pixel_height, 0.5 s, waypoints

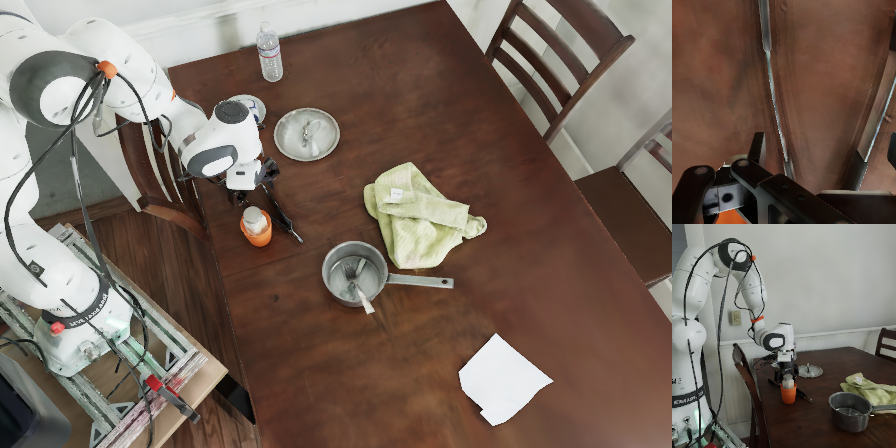R -218 1105 647, 0 100 0, 73 0 68, 88. Camera 1123, 0 89 45, 100 0 0

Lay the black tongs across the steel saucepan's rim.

R257196020500499500447
